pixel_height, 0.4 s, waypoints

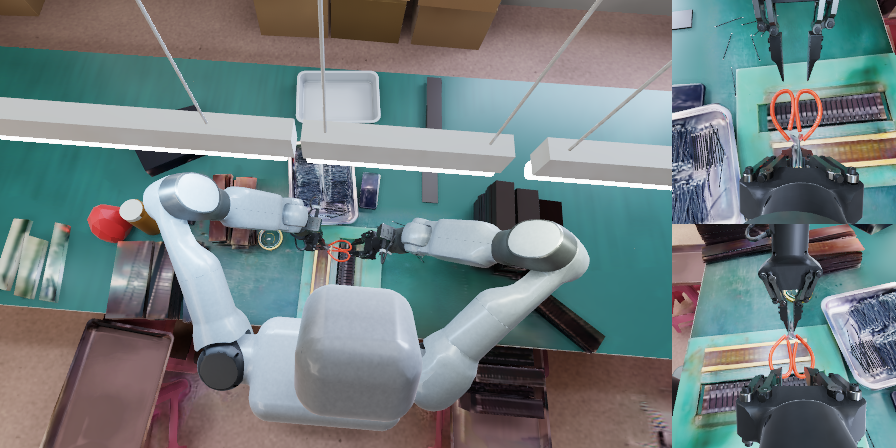R 63 1211 326, -57 82 9, 17 1 99, 33. L -36 1252 343, 33 94 -6, -18 0 -98, 13. Camera 1386, 1 95 32, 100 -1 0

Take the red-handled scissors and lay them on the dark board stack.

R354249177500501500501 L285242127497453502487
